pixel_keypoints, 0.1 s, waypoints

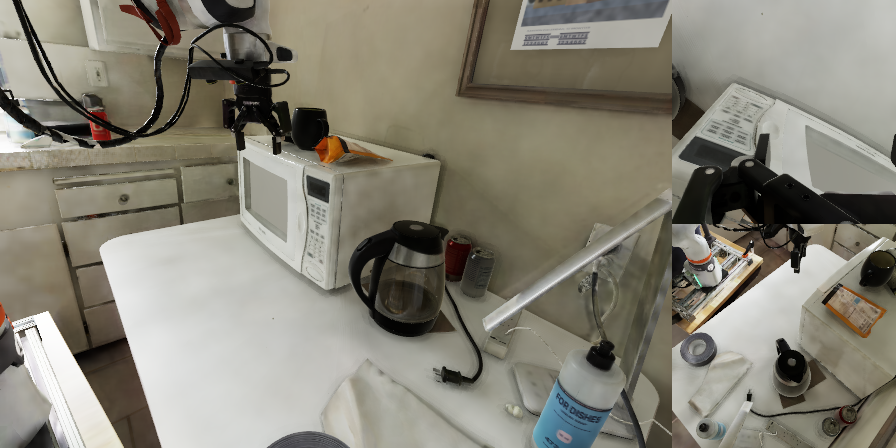R -163 -151 698, 0 90 44, -92 -18 36, 88. Camera 483, 7 -92 -39

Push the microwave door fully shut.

R417301491443397494402389490
